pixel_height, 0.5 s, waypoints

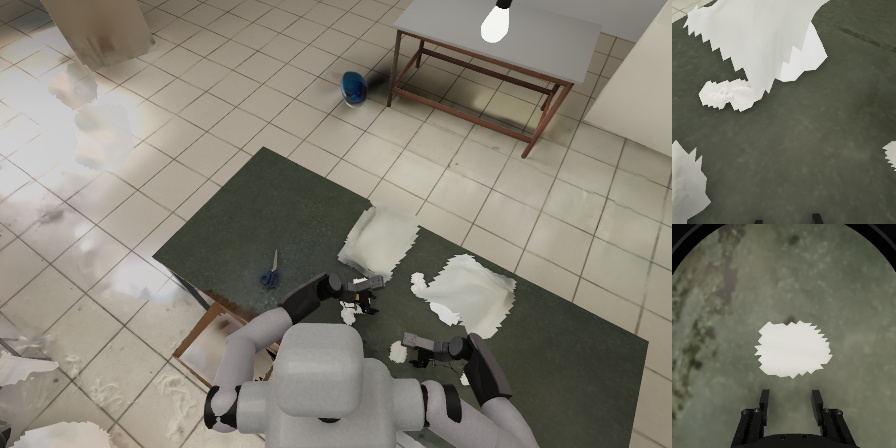R 276 1363 295, -40 91 12, 29 0 96, 41. L 142 1355 482, 66 75 4, 7 0 -100, 48. Camera 1394, 0 85 53, 100 0 0

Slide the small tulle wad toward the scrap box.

R414356023500500500499 L374304040500500500501
